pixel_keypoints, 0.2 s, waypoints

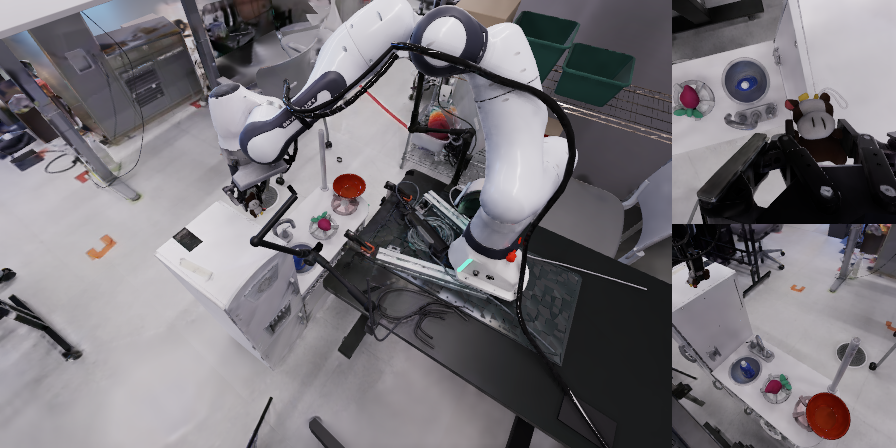R -249 -60 926, -2 68 74, -74 48 -46, 46. Camera 1172, 0 -58 -81

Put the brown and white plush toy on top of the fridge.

R394431496406479480398484500
